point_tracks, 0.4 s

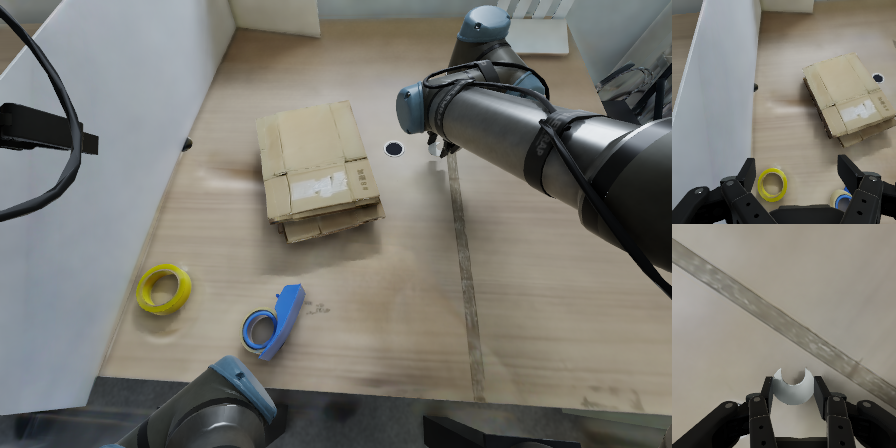R 261 -197 791, 6 44 90, 51 76 -41, 46. L -319 -92 356, 7 -4 100, 100 7 -7, 88. Camera 677, -5 -44 -89
0: (450.9, 111.1, 0.683)
1: (430.1, 138.7, 0.804)
2: (446.5, 155.6, 0.778)
10: (-92.1, 109.8, 0.236)
11: (103.2, 146.1, 0.352)
12: (15.5, 141.6, 0.359)

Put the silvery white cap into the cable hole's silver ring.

0: (424.6, 107.2, 0.701)
1: (411.2, 134.0, 0.823)
2: (419.5, 152.5, 0.794)
